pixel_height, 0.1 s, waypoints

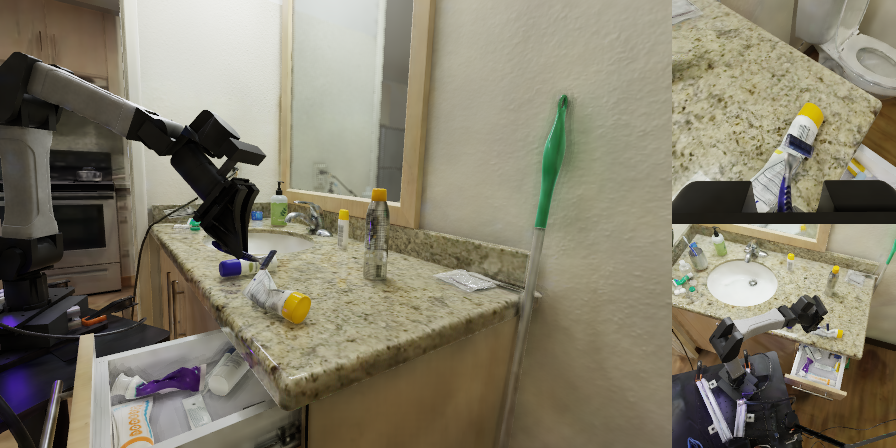R -163 141 559, 70 67 -25, -28 -7 -96, 11. Camera 226, 1 15 99, 100 -4 0

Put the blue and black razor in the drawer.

R184288062508568496489
